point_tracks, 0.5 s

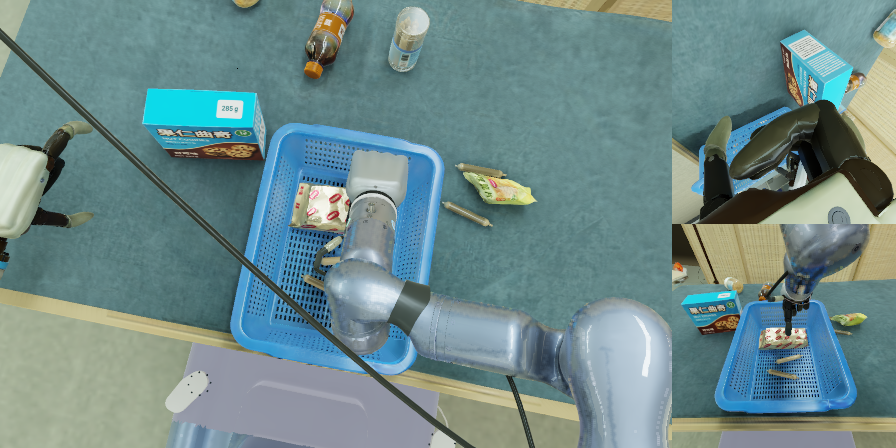R 31 -34 746, -51 30 81, 14 -90 42, 94, tips -38 77 131, -45 156 135, -43 83 84, -52 90 63, -65 85 49. L -336 -67 647, 59 -17 79, 15 -94 -31, 106, tips 14 67 141, 28 160 148, 27 82 90, 50 87 92, 55 81 62. Camera 805, 3 -22 -97
0: (403.9, 172.0, 0.649)
1: (351.1, 235.2, 0.722)
2: (360.3, 170.5, 0.770)
3: (-0.038, 0.077, 0.131)
4: (-0.045, 0.156, 0.135)
5: (-0.043, 0.083, 0.084)
6: (-0.052, 0.090, 0.063)
7: (-0.065, 0.085, 0.049)
10: (-18.7, 183.1, 0.552)
11: (85.2, 127.0, 0.627)
12: (86.3, 218.0, 0.667)
13: (0.014, 0.067, 0.141)
14: (0.028, 0.160, 0.148)
15: (0.027, 0.082, 0.090)
16: (0.050, 0.087, 0.092)
17: (0.055, 0.081, 0.062)

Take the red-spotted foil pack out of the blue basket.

0: (396.5, 172.7, 0.655)
1: (344.6, 237.3, 0.727)
2: (353.9, 169.5, 0.777)
3: (-0.038, 0.078, 0.131)
